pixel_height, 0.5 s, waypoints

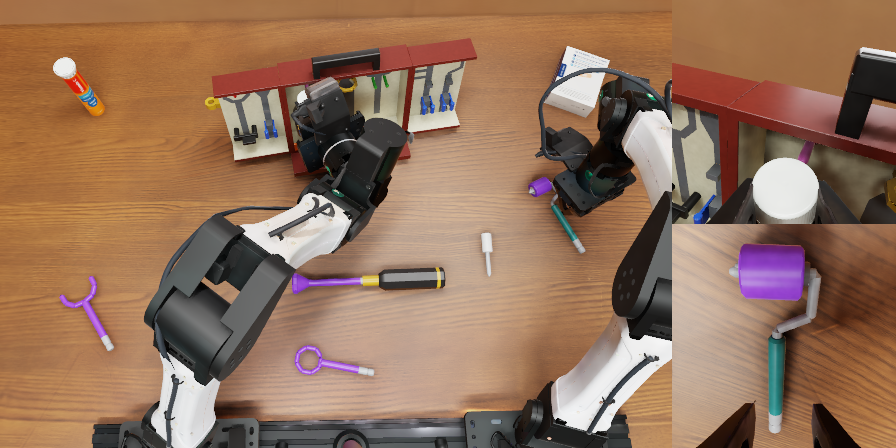R 382 856 327, 4 100 -6, 87 0 49, 31. L -41 758 449, -44 23 87, 88 -5 47, 28. Camera 919, 0 95 32, 100 0 0

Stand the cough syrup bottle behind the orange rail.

R574204063500500500501 L311108143496501503472
